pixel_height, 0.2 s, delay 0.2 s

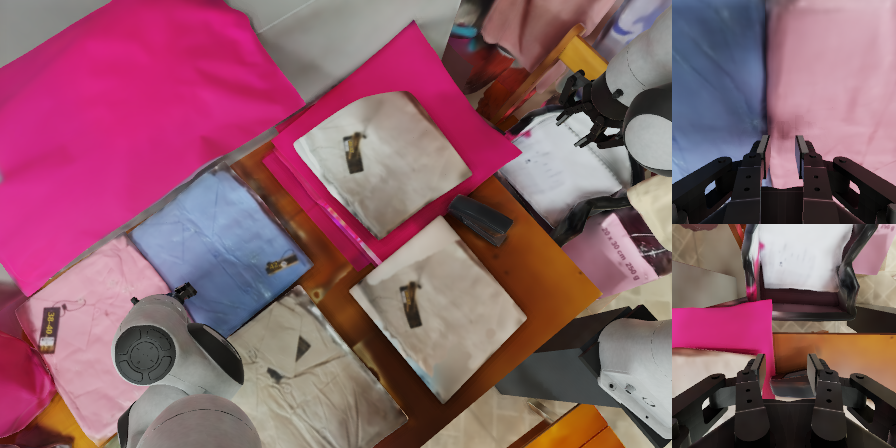R 400 714 395, -5 100 8, 59 9 -80, 38. L -314 879 124, -27 91 31, -74 0 -67, 23. Camera 968, 0 95 30, 100 0 0

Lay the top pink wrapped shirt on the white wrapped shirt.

R633139280492500495502 L164303084501502502501
